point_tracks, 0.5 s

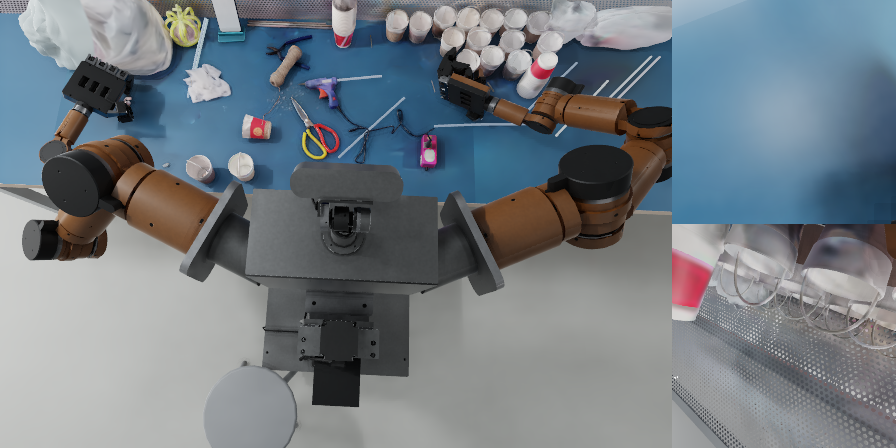R 422 -502 1330, 46 -84 28, 81 53 26, 74, tips -96 -68 154, -119 -144 154, -95 -164 153, -37 -90 43, -19 -109 34. L -685 -403 1356, -16 16 97, -27 -96 12, 45, tips -96 75 148, -101 122 150, -76 139 150, -37 90 43, -18 109 35. Camera 1251, 0 -22 -97
0: (454.6, 94.1, 1.296)
1: (458.3, 56.1, 1.318)
2: (479.8, 74.6, 1.342)
3: (-0.096, -0.068, 0.154)
4: (-0.119, -0.144, 0.154)
5: (-0.095, -0.164, 0.153)
6: (-0.037, -0.090, 0.043)
7: (-0.019, -0.109, 0.034)
10: (110.5, 80.9, 1.240)
11: (121.8, 90.0, 1.360)
12: (126.1, 108.6, 1.353)
13: (-0.096, 0.075, 0.148)
14: (-0.101, 0.122, 0.150)
15: (-0.076, 0.139, 0.150)
16: (-0.037, 0.090, 0.043)
17: (-0.018, 0.109, 0.035)

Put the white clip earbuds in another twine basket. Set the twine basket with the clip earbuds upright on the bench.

0: (454.7, 94.0, 1.296)
1: (459.5, 56.9, 1.319)
2: (478.8, 73.6, 1.340)
3: (-0.095, -0.068, 0.154)
4: (-0.118, -0.142, 0.153)
5: (-0.088, -0.155, 0.153)
10: (111.7, 82.2, 1.248)
11: (123.2, 93.1, 1.367)
12: (126.6, 107.6, 1.361)
13: (-0.096, 0.077, 0.146)
14: (-0.096, 0.114, 0.147)
15: (-0.066, 0.125, 0.147)
17: (-0.018, 0.109, 0.036)
